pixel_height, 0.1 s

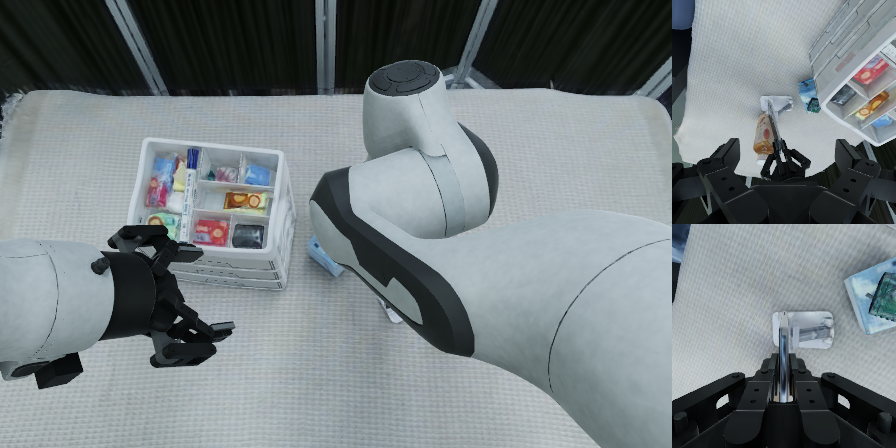R 110 707 225, 12 96 -24, -42 27 87, 9. L -133 528 124, 46 86 23, -45 0 89, 85. Camera 884, 1 93 36, 100 -1 0

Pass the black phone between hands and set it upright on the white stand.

R403254177500500500495 L209291356500500500501
